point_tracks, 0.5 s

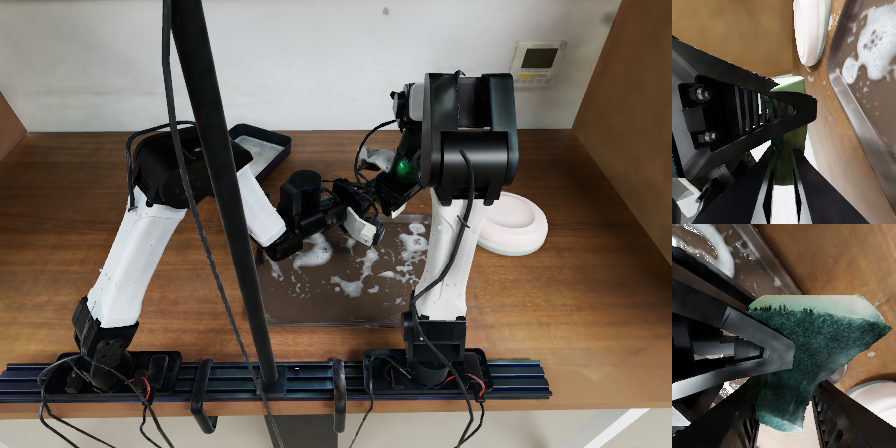R 119 -37 873, -14 66 74, 64 -51 57, 44. L 79 -66 877, 80 -37 47, -13 65 75, 17. Camera 693, 0 -71 -71
0: (409.6, 160.8, 0.784)
1: (385.1, 213.7, 0.854)
2: (402.8, 198.5, 0.891)
10: (327.0, 212.8, 0.821)
11: (372.6, 198.0, 0.891)
12: (376.2, 185.2, 0.863)

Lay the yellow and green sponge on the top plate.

0: (409.9, 158.6, 0.782)
1: (392.0, 205.9, 0.867)
2: (397.4, 201.0, 0.878)
10: (327.2, 214.8, 0.825)
11: (372.9, 197.9, 0.890)
12: (375.0, 191.0, 0.875)
